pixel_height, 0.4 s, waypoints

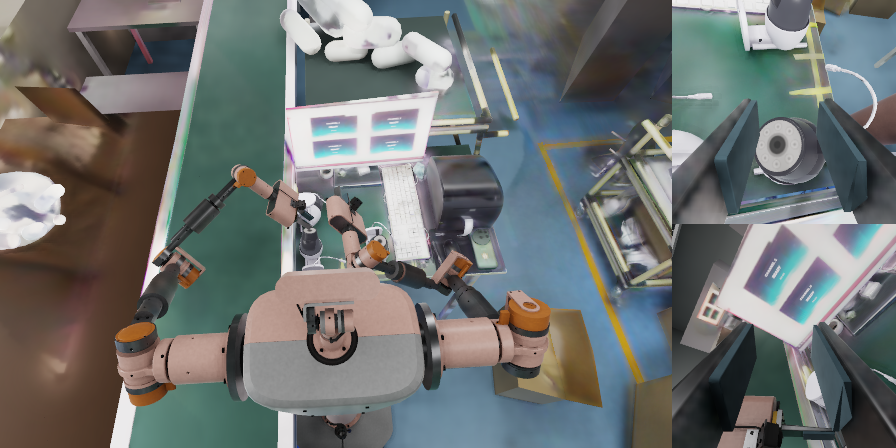R -8 961 662, -13 25 96, 60 79 -13, 31. L -122 1117 657, 66 73 -17, -6 -18 -98, 31. Camera 1309, -2 87 50, 100 3 0

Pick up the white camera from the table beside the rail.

R341194348500500500501 L298221214498506504499
